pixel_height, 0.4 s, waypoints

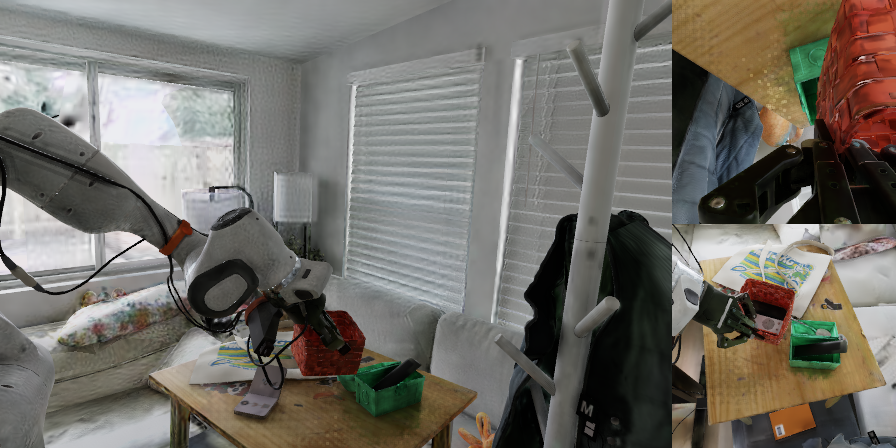R 29 355 801, 56 76 33, -30 -18 94, 5. Camera 519, 1 14 99, 100 -4 0

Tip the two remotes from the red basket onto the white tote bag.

R272327164494557536495
